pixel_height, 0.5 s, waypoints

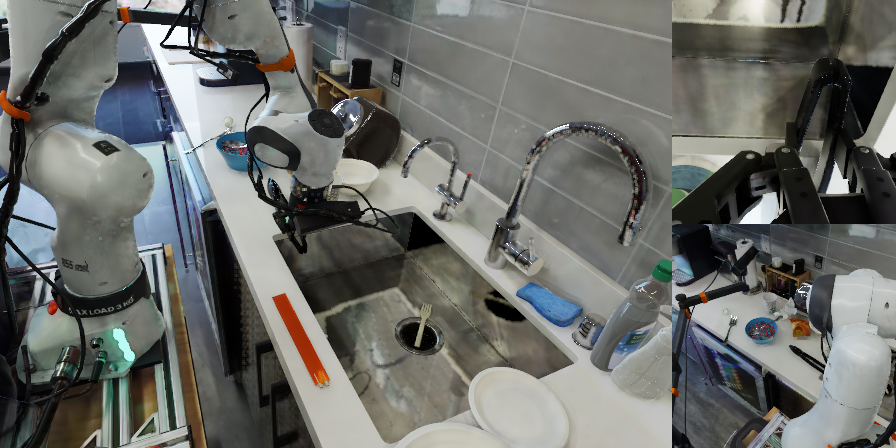R -57 611 838, -16 94 29, -89 -1 -46, 30. Camera 798, 3 57 82, 100 -6 0

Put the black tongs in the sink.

R299222229502503500470
